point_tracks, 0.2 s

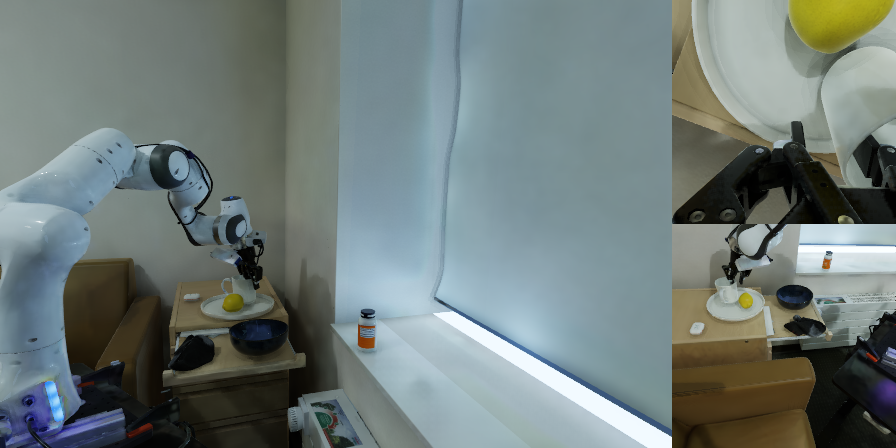R -308 224 1513, 13 90 41, -74 -19 65, 37. Camera 547, -1 -99 -13
0: (245.8, 256.5, 1.463)
1: (257.6, 286.9, 1.495)
2: (248.2, 282.4, 1.532)

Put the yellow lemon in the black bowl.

0: (245.8, 255.4, 1.462)
1: (257.6, 286.0, 1.493)
2: (248.2, 281.5, 1.530)
